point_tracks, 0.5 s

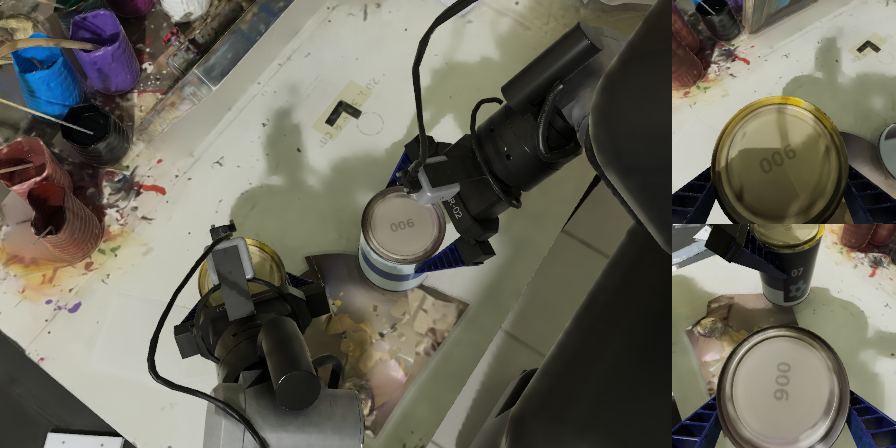R 80 10 885, -65 52 55, -39 -85 34, 97. L -105 76 858, -22 -36 91, 95 -28 12, 99. Camera 937, 0 -37 -93
0: (479.8, 176.8, 0.818)
1: (424.8, 275.6, 0.865)
2: (383.1, 191.4, 0.904)
10: (258.4, 342.1, 0.749)
11: (294.8, 274.8, 0.865)
12: (195.5, 305.0, 0.851)

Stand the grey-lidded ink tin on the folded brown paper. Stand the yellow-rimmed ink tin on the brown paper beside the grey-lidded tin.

0: (472.7, 196.1, 0.811)
1: (415.8, 283.7, 0.863)
2: (383.6, 230.2, 0.887)
10: (263.2, 368.4, 0.739)
11: (298.9, 305.4, 0.851)
12: (230.9, 312.6, 0.848)
